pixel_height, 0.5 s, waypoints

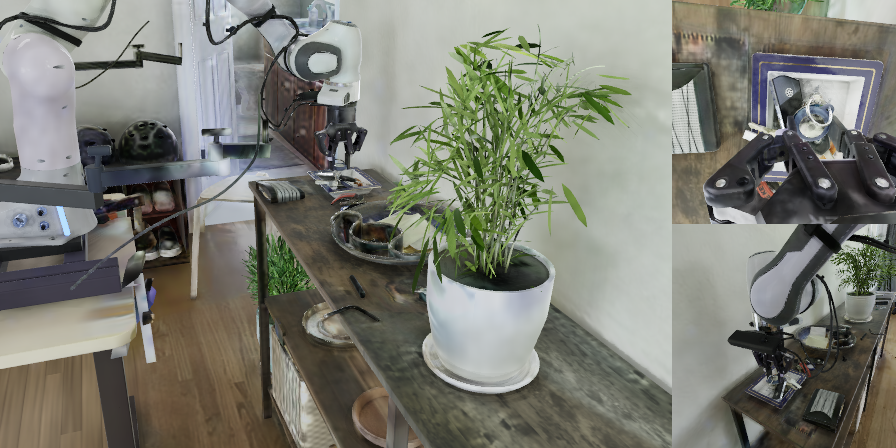R 15 494 1536, -2 100 3, 91 1 42, 38. Camera 553, 0 39 92, 100 -1 0

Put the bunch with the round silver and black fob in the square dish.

R344167050497500498462
